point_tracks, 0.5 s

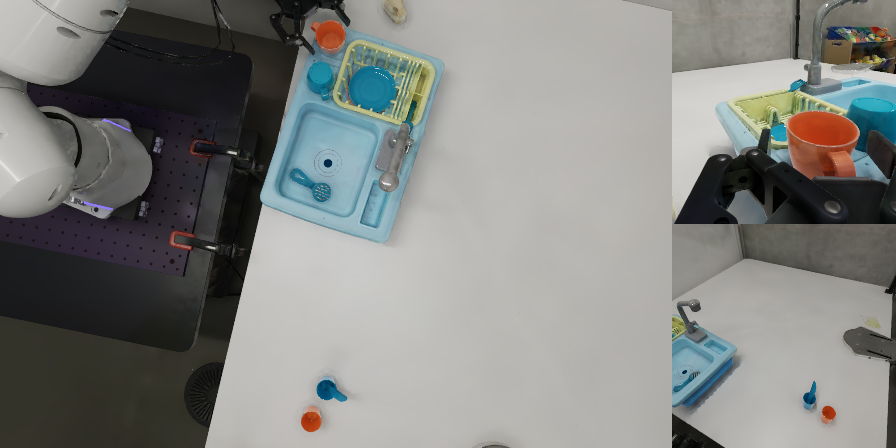R -9 -358 948, 64 77 4, -77 64 -2, 86. Camera 1053, 0 -6 -100
0: (291.5, -9.7, 0.944)
1: (352.4, 21.4, 0.949)
2: (310.7, 56.2, 0.947)

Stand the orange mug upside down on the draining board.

0: (292.7, -8.1, 0.947)
1: (352.4, 24.4, 0.951)
2: (309.8, 57.6, 0.948)
